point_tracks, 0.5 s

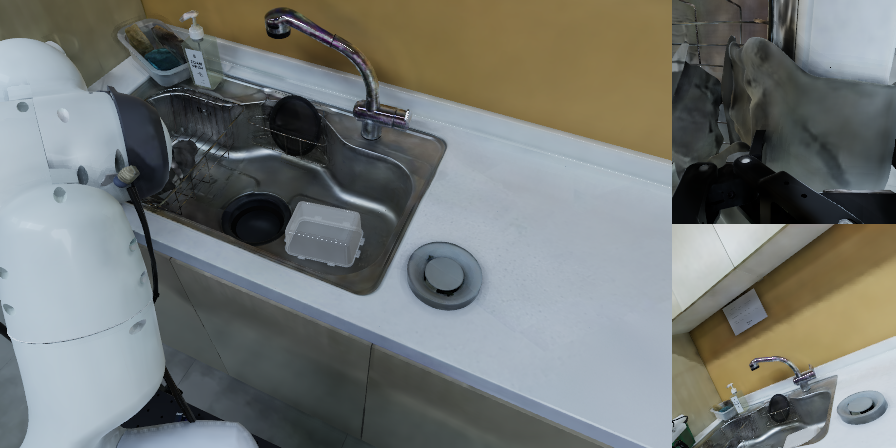R -515 -45 1045, 10 43 90, -38 85 -37, 88. Camera 1068, 0 -63 -78
0: (66.9, 174.4, 0.938)
1: (113.9, 183.0, 1.065)
2: (86.0, 224.2, 1.025)

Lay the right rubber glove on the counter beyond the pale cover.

0: (66.3, 173.8, 0.938)
1: (113.3, 182.3, 1.065)
2: (85.5, 223.5, 1.026)
